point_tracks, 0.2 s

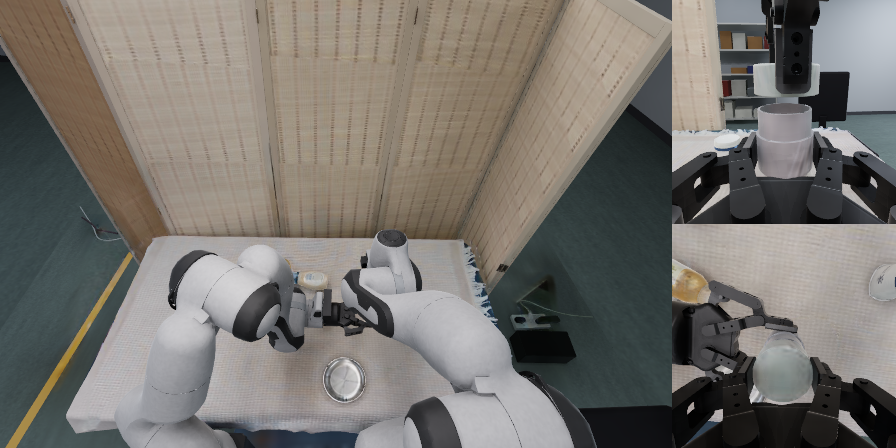R 121 251 1020, -3 67 74, 99 -7 10, 47. L 115 295 1070, 100 4 0, -3 74 -67, 45. Camera 1141, 3 -67 -74
0: (380.4, 284.9, 0.931)
1: (364.6, 306.9, 1.016)
2: (386.1, 304.8, 1.023)
10: (334.3, 314.3, 1.070)
11: (372.0, 325.2, 1.048)
12: (371.1, 306.4, 1.092)

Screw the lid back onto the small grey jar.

0: (380.0, 285.9, 0.938)
1: (370.7, 307.2, 1.025)
2: (379.5, 306.4, 1.028)
10: (334.3, 314.3, 1.070)
11: (371.7, 319.4, 1.061)
12: (371.4, 312.1, 1.078)
